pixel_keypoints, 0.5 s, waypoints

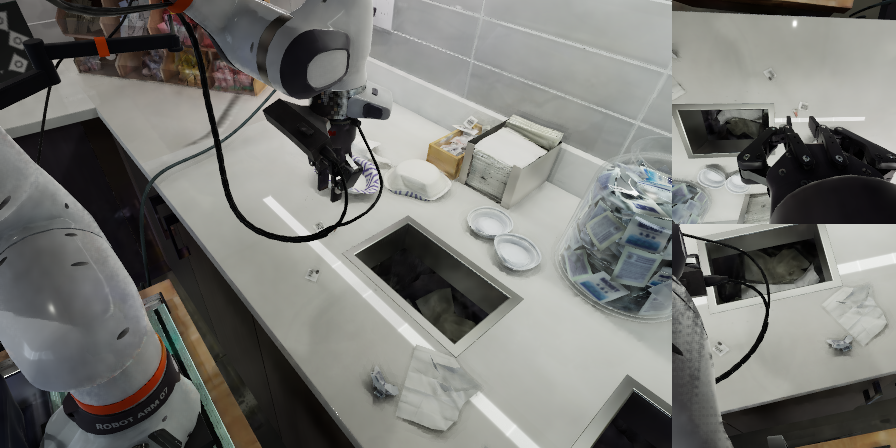R -12 -64 764, -7 72 69, -61 -57 54, 36. Camera 601, 0 -73 -68

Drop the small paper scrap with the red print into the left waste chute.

R500400592510487578491465582
